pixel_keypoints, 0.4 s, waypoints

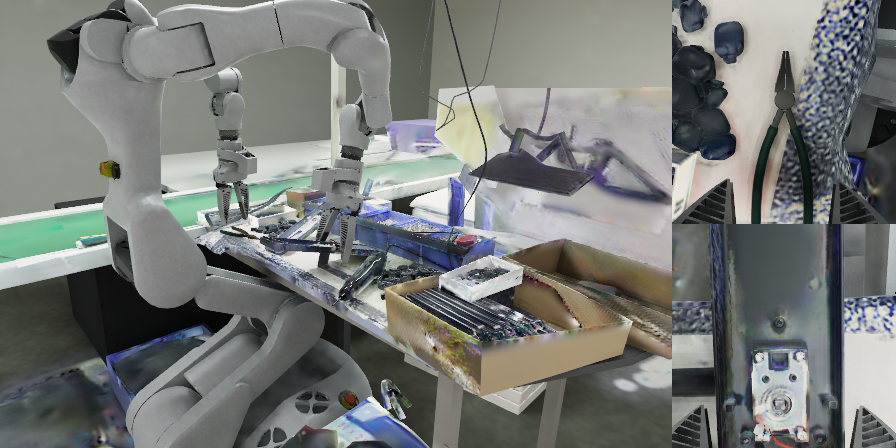R -12 71 1202, -20 98 9, -61 -20 76, 99. L -308 -19 1440, 0 95 31, -62 24 -75, 68. Camera 459, 1 -96 -29

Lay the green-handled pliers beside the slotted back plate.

R508450497514527494484511500 L400434497392497499412488494
